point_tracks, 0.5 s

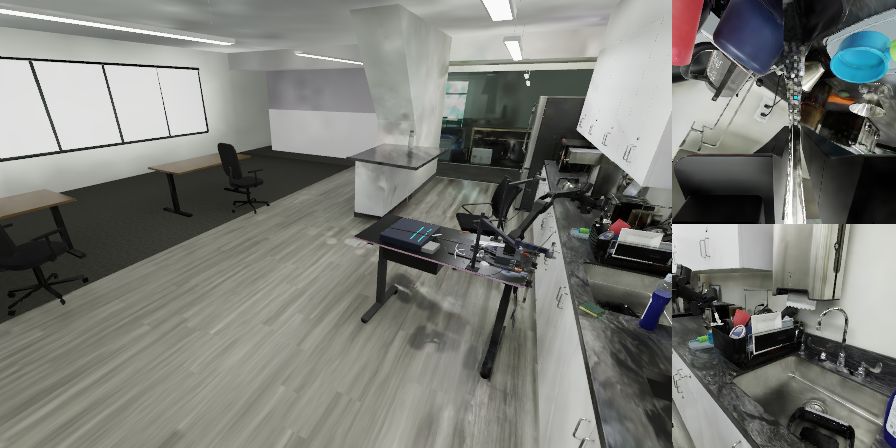R 1747 -98 2074, 88 47 9, -11 2 99, 8. Camera 1143, 0 -92 -40
0: (585.9, 200.5, 2.063)
1: (602.7, 209.0, 2.060)
2: (598.7, 209.3, 2.088)

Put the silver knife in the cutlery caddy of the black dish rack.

0: (587.0, 207.9, 2.073)
1: (602.5, 218.2, 2.070)
2: (599.7, 218.3, 2.090)
